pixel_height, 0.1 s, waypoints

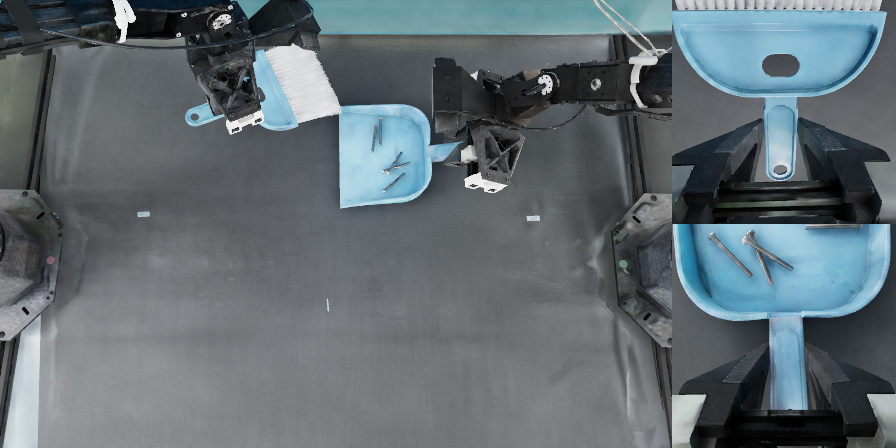R 150 776 333, -44 90 0, 4 2 100, 23. L -154 729 387, -9 100 -1, 43 3 -90, 24. Camera 815, -1 96 28, 100 1 0

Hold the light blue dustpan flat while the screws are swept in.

R453187041501500500477 L238119082501469498476
